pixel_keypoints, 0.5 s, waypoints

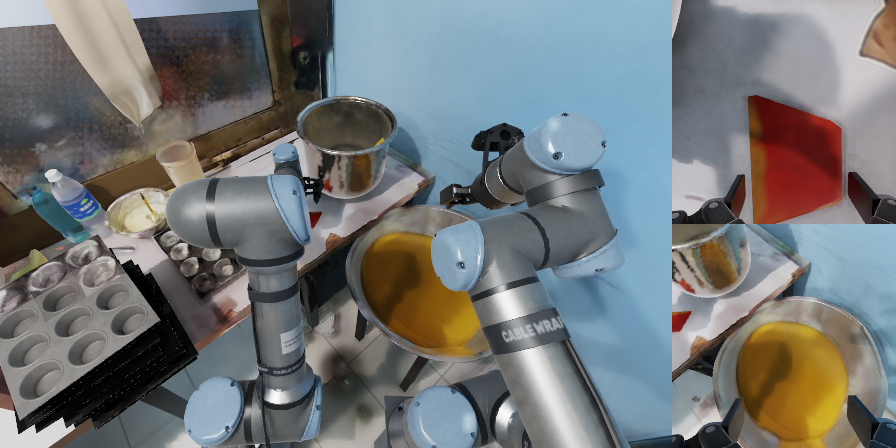R 285 -41 679, 3 18 98, 100 3 -4, 88. L -128 -27 1179, 7 59 81, -2 81 -59, 87. Camera 911, 0 -64 -77

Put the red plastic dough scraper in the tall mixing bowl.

R657447500 L460464512465514510467476513
